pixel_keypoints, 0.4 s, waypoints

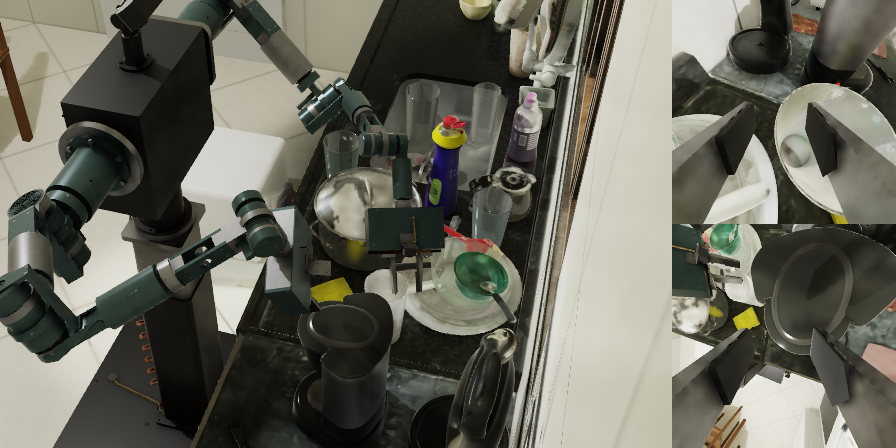R -39 115 1573, 30 50 81, -2 85 -52, 46. L 139 123 1847, 3 99 -11, -99 2 -13, 41. Base. Head 0 52. Camera 1510, 0 -72 -70

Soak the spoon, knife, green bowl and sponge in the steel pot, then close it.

R452551500477577499476625500 L569503500560593502583592501 B500500500 E500499
